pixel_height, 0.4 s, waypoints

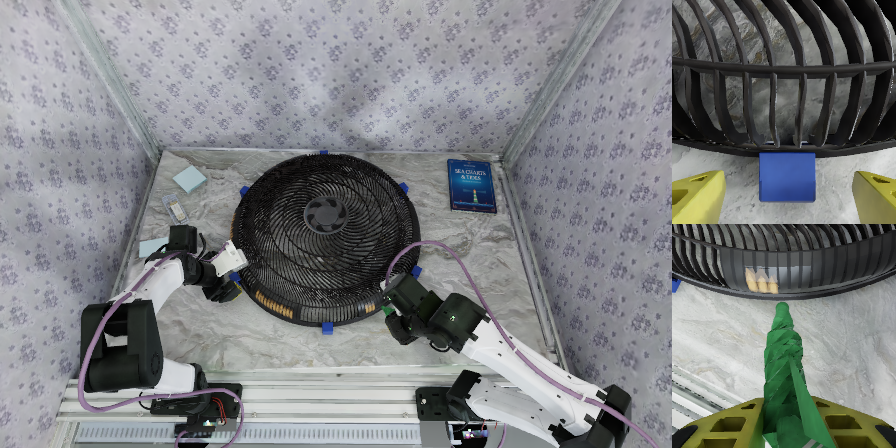R 161 831 243, -16 94 29, 87 0 50, 18. L -254 929 382, 42 87 26, 53 0 -85, 63. Camera 968, 2 86 51, 100 -2 0

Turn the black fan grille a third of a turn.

R400321137500500500482 L231279039500500500437
